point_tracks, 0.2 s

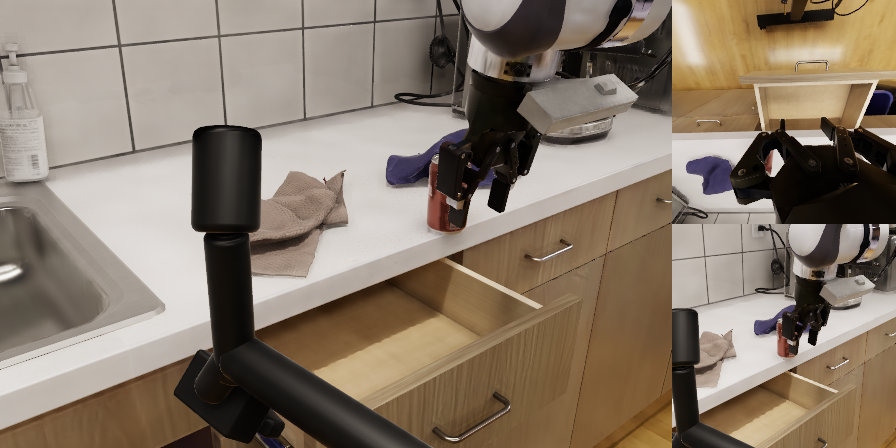R 162 -14 743, -8 85 52, -80 26 -55, 63. Camera 568, 0 -92 -40
0: (499.4, 114.1, 0.681)
1: (501.1, 203.1, 0.766)
2: (452.2, 221.4, 0.721)

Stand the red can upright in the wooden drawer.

0: (501.4, 71.5, 0.706)
1: (504.8, 163.4, 0.791)
2: (453.2, 178.5, 0.741)
